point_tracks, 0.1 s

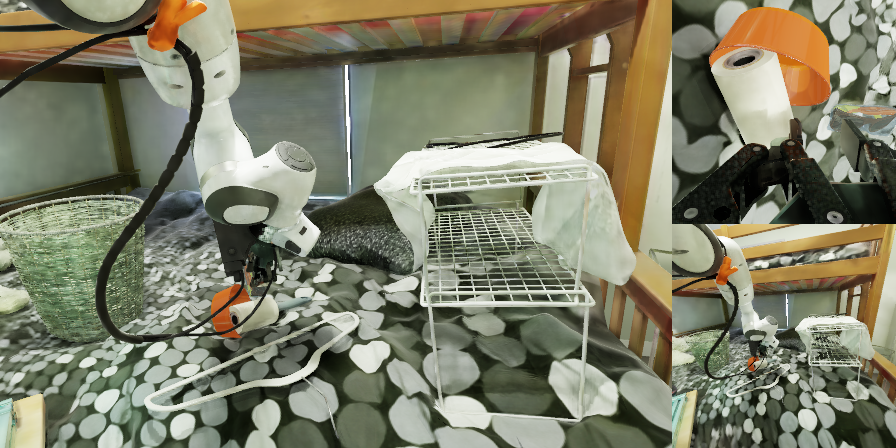R -175 110 898, -33 63 70, -34 -77 54, 35. Camera 492, -5 -96 -29
0: (265.7, 241.6, 0.814)
1: (256.8, 286.6, 0.884)
2: (250.8, 265.2, 0.913)

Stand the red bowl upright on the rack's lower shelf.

0: (263.7, 241.5, 0.814)
1: (253.9, 283.6, 0.889)
2: (248.2, 261.6, 0.915)
